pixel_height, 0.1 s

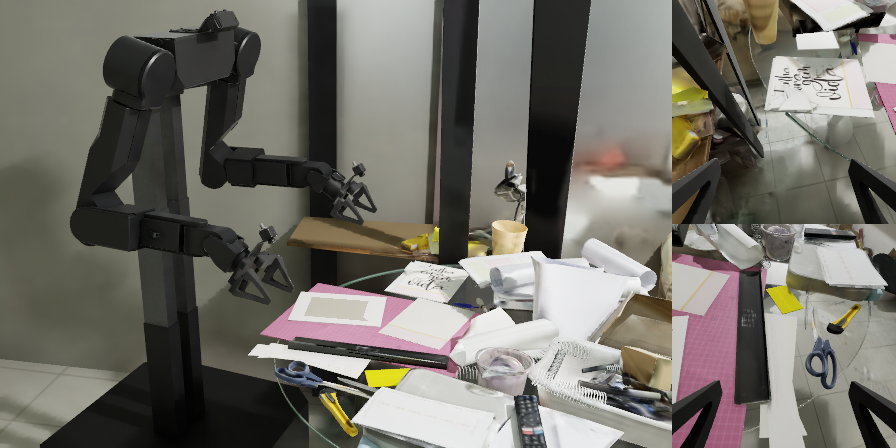R -123 681 1441, 75 51 -42, -40 -16 -90, 99. L 82 680 1936, 76 57 -32, -39 1 -92, 99. Base. Camera 813, 0 34 94, 100 0 0

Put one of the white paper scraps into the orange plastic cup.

R278293132500500500499 L366214134500500500499 B509500500
